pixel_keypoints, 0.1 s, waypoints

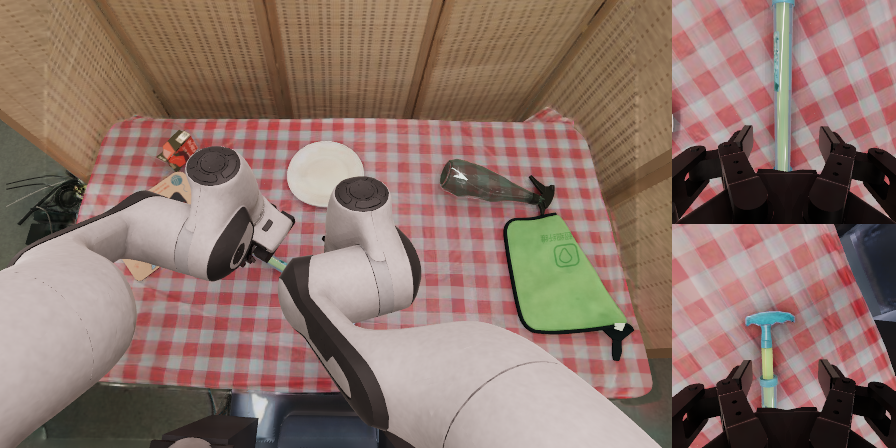R 16 139 739, -5 55 84, -50 71 -50, 59. L -165 45 783, -1 38 93, -51 80 -33, 60. Camera 885, 1 -36 -93

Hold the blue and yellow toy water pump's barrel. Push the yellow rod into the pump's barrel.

R511560503517576505497626501 L412501499412556499435507501
